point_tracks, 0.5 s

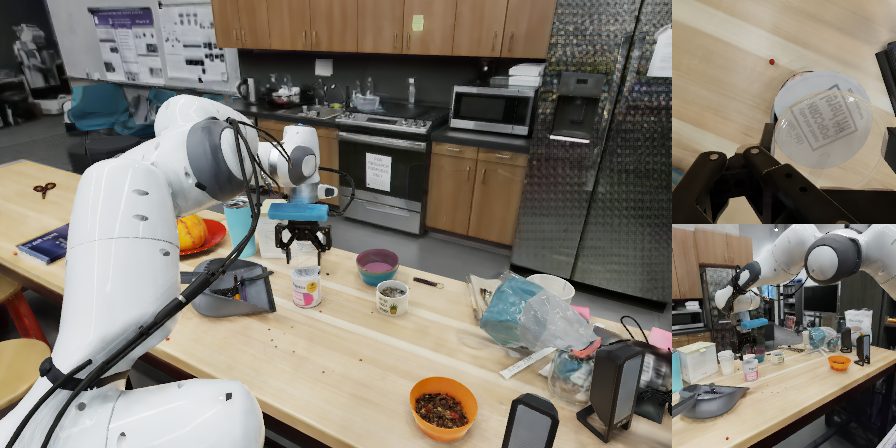R -81 100 1109, 1 96 29, -99 -4 16, 77. Camera 679, -3 -90 -43
0: (302.9, 217.8, 1.075)
1: (323.0, 264.1, 1.101)
2: (285.8, 262.1, 1.117)

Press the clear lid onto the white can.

0: (304.5, 221.7, 1.075)
1: (316.9, 267.5, 1.104)
2: (295.0, 266.3, 1.113)
